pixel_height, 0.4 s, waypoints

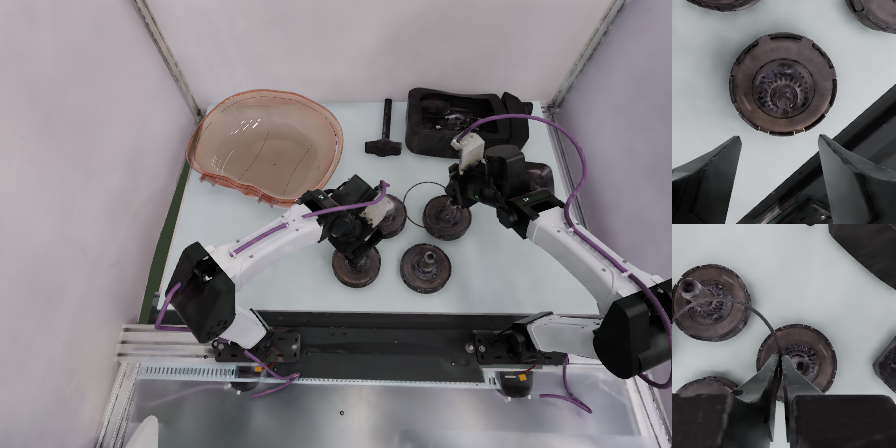R 223 771 490, -44 57 70, 84 -1 54, 4. L -13 825 367, 30 93 23, 64 -2 -77, 65. Camera 950, -5 88 46, 100 6 0

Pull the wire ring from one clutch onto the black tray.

R477183169497522500496 L358245119497495506501
